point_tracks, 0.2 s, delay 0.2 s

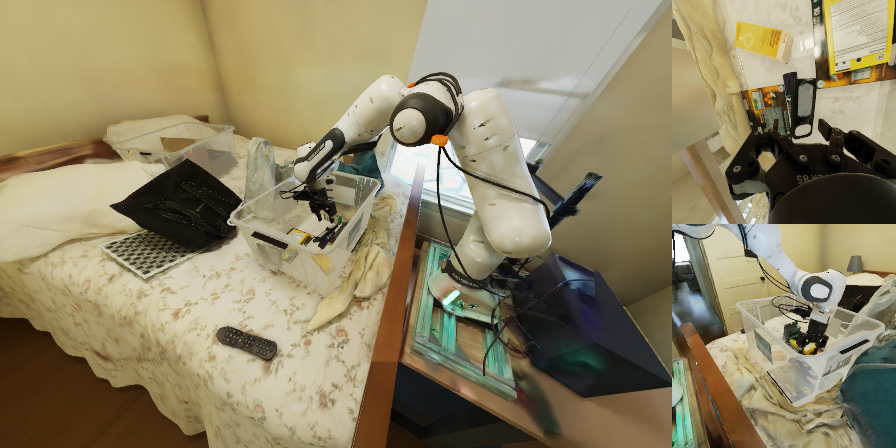R -46 -15 944, 23 87 45, -78 -12 62, 72. Camera 679, 7 -78 -63
0: (319.7, 197.4, 0.891)
1: (333.9, 222.0, 0.915)
2: (319.3, 219.9, 0.973)

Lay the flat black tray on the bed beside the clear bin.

0: (316.7, 205.8, 0.929)
1: (331.7, 228.5, 0.948)
2: (317.9, 227.6, 1.005)
